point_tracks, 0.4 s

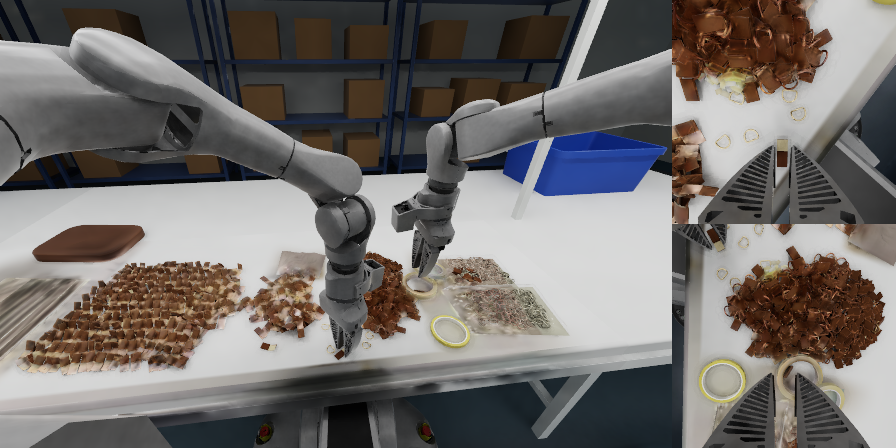R 217 115 703, 0 80 60, -21 -59 78, 27. L 19 281 618, 0 86 50, 65 38 -66, 19. Base. Camera 577, 0 -86 -51
0: (428.9, 232.2, 0.631)
1: (423.7, 274.9, 0.685)
2: (415.6, 261.9, 0.721)
10: (345.0, 310.0, 0.558)
11: (350.2, 353.0, 0.605)
12: (338.6, 341.3, 0.631)
base: (0.000, 0.000, 0.000)

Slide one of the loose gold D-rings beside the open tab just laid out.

0: (428.9, 232.2, 0.631)
1: (423.7, 275.1, 0.684)
2: (415.4, 261.7, 0.722)
10: (341.6, 296.1, 0.573)
11: (348.3, 340.3, 0.617)
12: (334.8, 327.0, 0.649)
